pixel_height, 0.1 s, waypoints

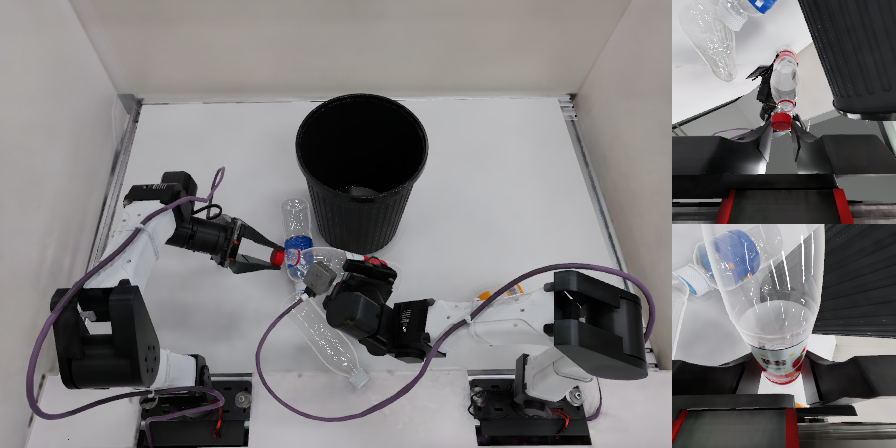R 47 838 374, -26 44 86, 42 -75 51, 53. L -115 750 364, 86 50 -1, 30 -51 81, 30. Camera 944, -1 87 50, 100 1 0

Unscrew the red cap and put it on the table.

R366271104500500498459 L272254200501500500470
